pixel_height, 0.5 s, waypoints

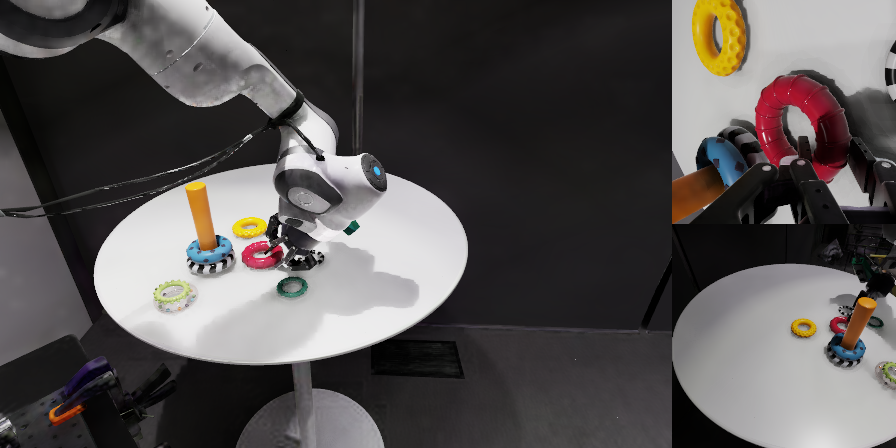R -140 493 719, -59 73 36, 59 69 -43, 34. Camera 518, -1 50 87, 100 1 0

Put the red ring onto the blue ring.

R274258020503501497500
